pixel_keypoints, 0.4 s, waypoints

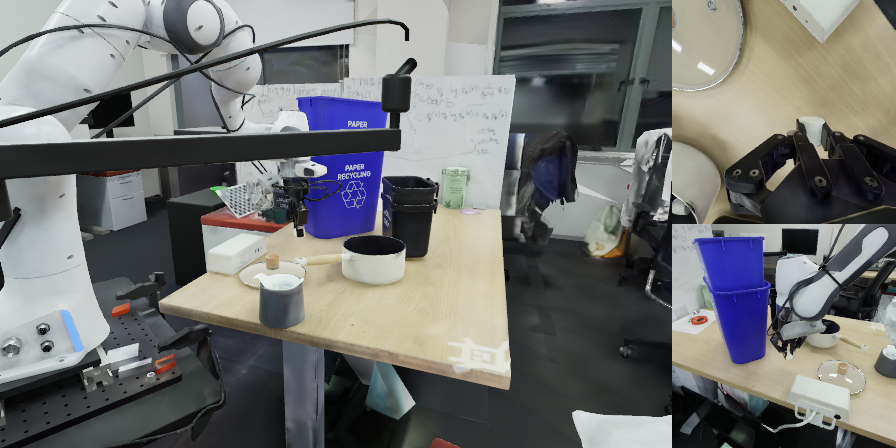R -111 23 1219, 2 96 28, -37 -26 89, 22. Camera 434, 1 -96 -29

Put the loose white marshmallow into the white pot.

R506428390509497389502490399
